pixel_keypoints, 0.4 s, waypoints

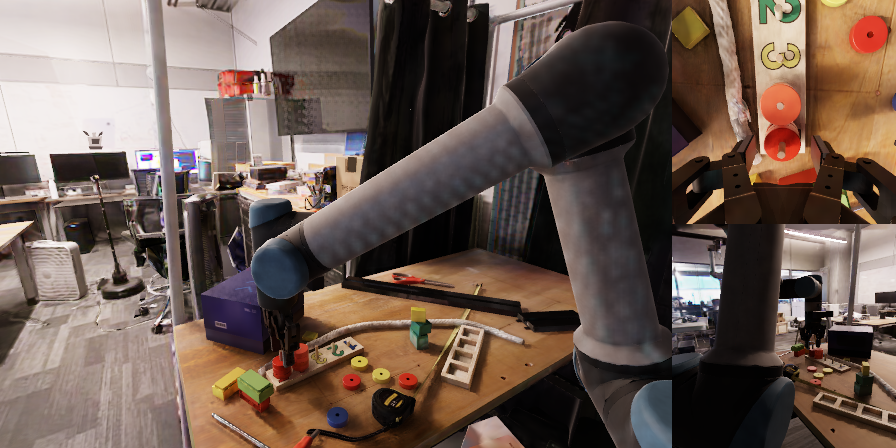R -107 252 671, 4 97 25, 53 19 -83, 50. Camera 471, -3 -97 -24

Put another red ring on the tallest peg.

R506592477505661489511696464
